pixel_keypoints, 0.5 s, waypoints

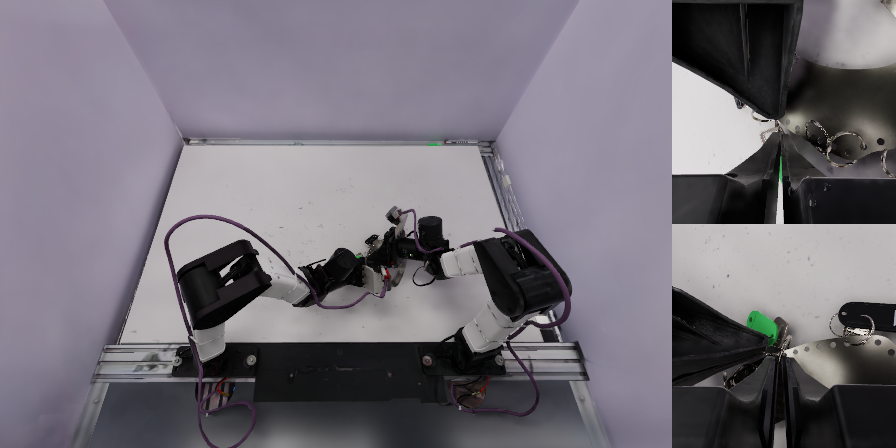R 105 92 902, -85 -7 52, 50 -36 78, 3. L 74 107 897, 69 -16 70, 7 99 16, 3. Camera 854, 0 -52 -86

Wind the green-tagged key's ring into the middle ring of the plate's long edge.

R576555501535549506538546498 L495573497526559494524551498
